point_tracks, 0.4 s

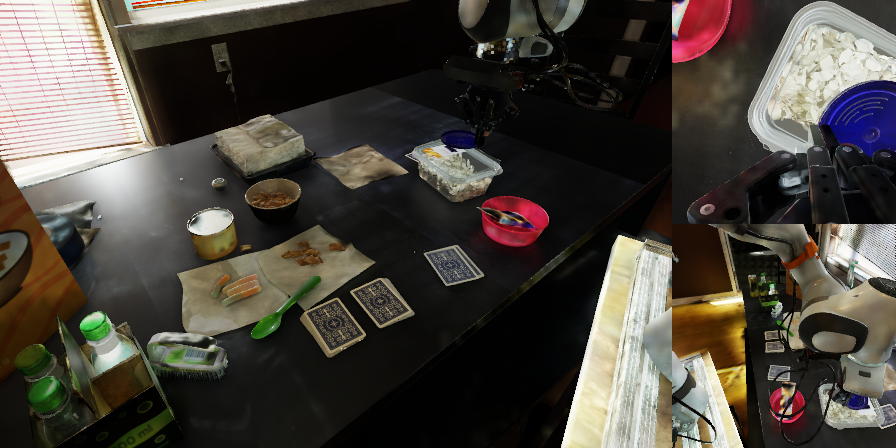R 304 -178 817, 3 80 60, -77 -37 52, 4. Camera 486, -3 -80 -60
0: (491.8, 81.8, 0.745)
1: (485.2, 141.1, 0.811)
2: (474.4, 138.3, 0.824)

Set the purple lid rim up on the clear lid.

0: (490.7, 82.5, 0.745)
1: (483.7, 141.5, 0.812)
2: (474.6, 139.1, 0.823)
